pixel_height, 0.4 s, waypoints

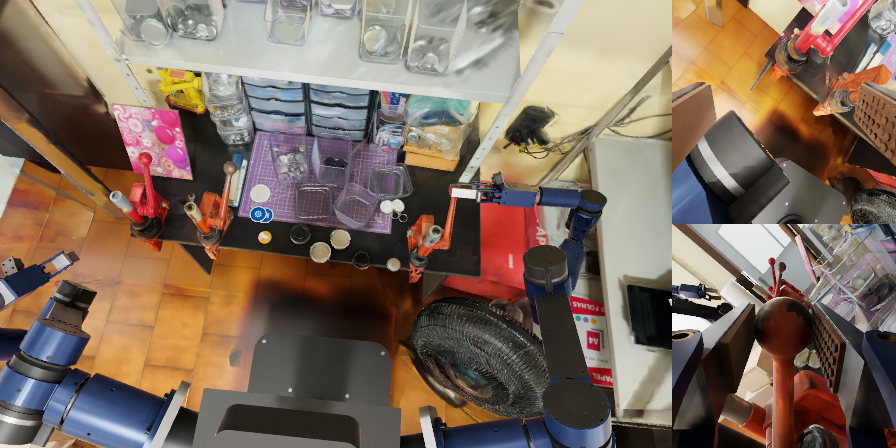R 316 991 493, -99 6 10, 11 74 66, 33. L -550 878 257, 2 83 56, 84 -32 44, 75. Camera 1217, 1 93 37, 100 -2 0

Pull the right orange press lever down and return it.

R461202259549481508494 L060267339
